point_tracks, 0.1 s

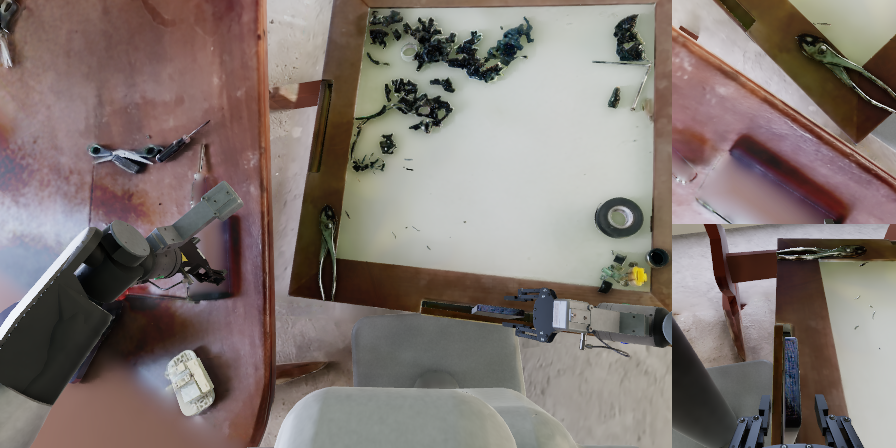R 311 154 835, -70 3 71, 15 -97 19, 38. L -232 60 856, 18 6 98, 64 75 -16, 70. Camera 977, -21 -22 -95
0: (586.4, 319.4, 0.749)
1: (511.6, 328.6, 0.830)
2: (514.2, 295.3, 0.841)
10: (172.6, 258.0, 0.738)
11: (222.2, 276.6, 0.848)
12: (192.5, 238.2, 0.863)

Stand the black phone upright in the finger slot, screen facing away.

0: (586.8, 319.4, 0.746)
1: (511.6, 330.1, 0.826)
2: (514.3, 294.2, 0.838)
10: (172.7, 257.9, 0.738)
11: (222.3, 276.6, 0.848)
12: (192.6, 238.2, 0.863)
